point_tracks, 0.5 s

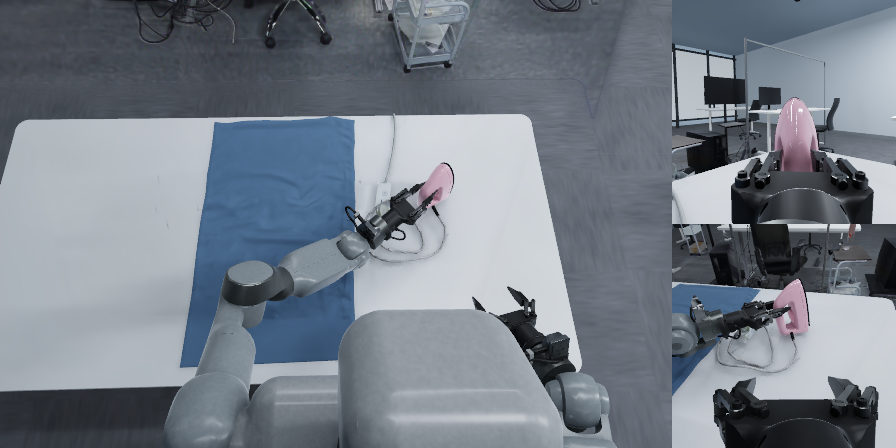R 358 160 1112, -25 -50 83, 96 -24 14, 89. L 257 -98 1318, 76 -61 24, 65 71 -27, 37. Camera 1287, 2 -38 -93
0: (520.7, 329.3, 1.013)
1: (469.4, 299.9, 1.105)
2: (512.8, 287.5, 1.120)
10: (398.1, 214.7, 1.289)
11: (437.5, 195.3, 1.310)
12: (422.7, 180.9, 1.326)

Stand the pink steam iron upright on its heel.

0: (520.8, 329.3, 1.013)
1: (469.4, 299.9, 1.105)
2: (512.9, 287.5, 1.120)
10: (395.8, 216.6, 1.299)
11: (429.8, 192.3, 1.325)
12: (424.6, 187.3, 1.331)
